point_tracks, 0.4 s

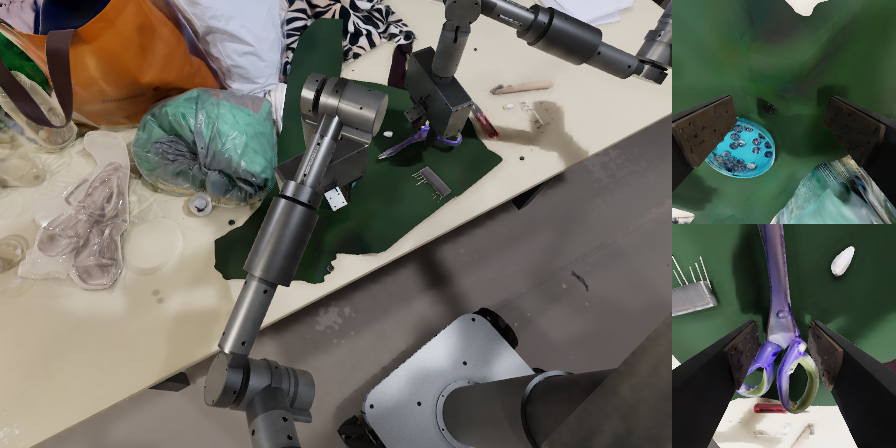R 188 -195 864, 0 41 91, -42 -83 38, 43. L -19 -37 776, 3 42 91, -86 48 -20, 78. Base. Camera 750, 0 -42 -91
0: (436.3, 93.2, 0.755)
1: (431.3, 144.0, 0.852)
2: (416.7, 122.2, 0.876)
10: (322.8, 170.6, 0.667)
11: (304.1, 216.5, 0.766)
12: (348.0, 192.8, 0.785)
base: (0.000, 0.000, 0.000)

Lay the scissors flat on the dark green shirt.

0: (436.4, 93.2, 0.755)
1: (430.6, 142.7, 0.853)
2: (417.6, 123.3, 0.874)
10: (326.1, 167.5, 0.670)
11: (304.7, 212.1, 0.769)
12: (349.9, 191.3, 0.788)
